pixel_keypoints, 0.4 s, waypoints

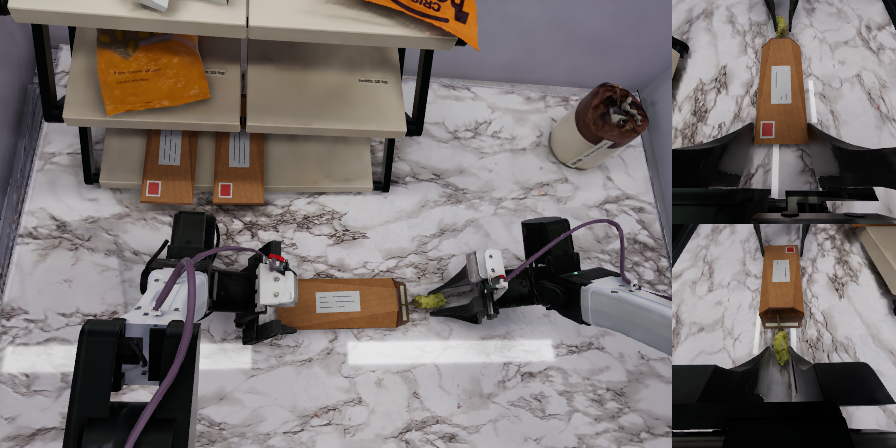R 162 124 887, -97 13 19, -6 -93 35, 27. L -70 122 851, 86 14 48, 4 94 -35, 80. Camera 858, 15 -35 -92

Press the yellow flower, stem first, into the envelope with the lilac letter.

R677603499602634498599595496 L381609500456660503455577497
